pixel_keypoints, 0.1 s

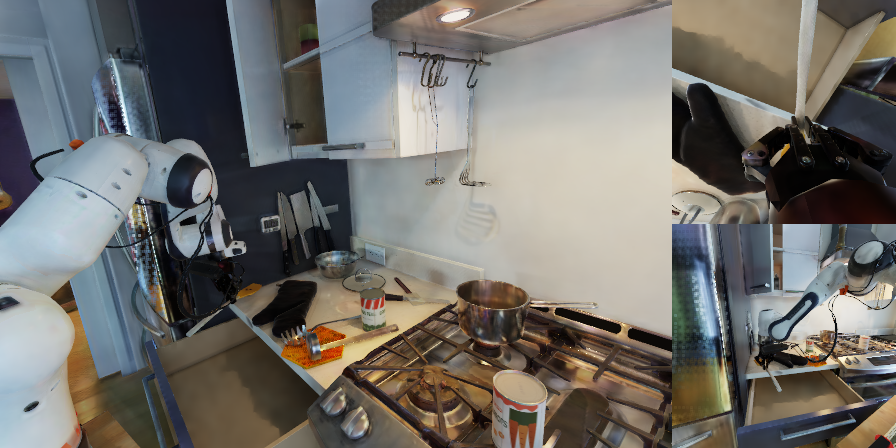R -370 266 1156, 11 94 32, -87 -7 50, 18. Camera 552, -8 -97 -24

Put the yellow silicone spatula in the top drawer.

R377562454388610457383610448
